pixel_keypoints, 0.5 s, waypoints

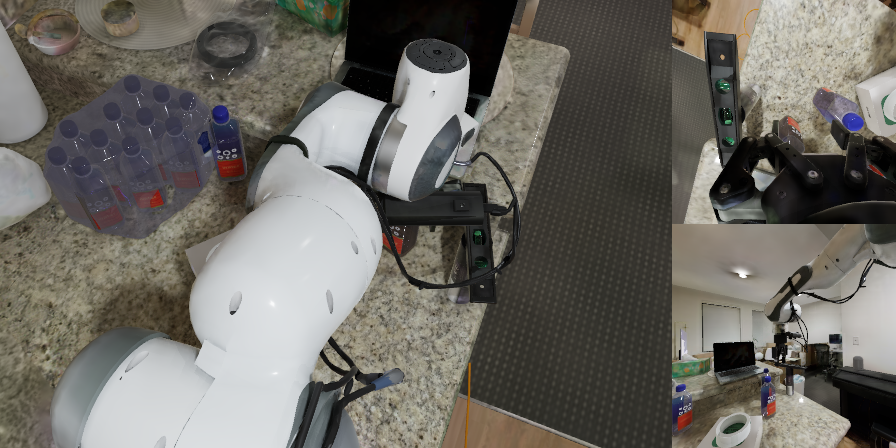R 110 3 979, 0 56 83, -100 2 -1, 72. Camera 1034, 0 -56 -83

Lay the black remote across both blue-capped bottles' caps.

R665466489680537487617532492
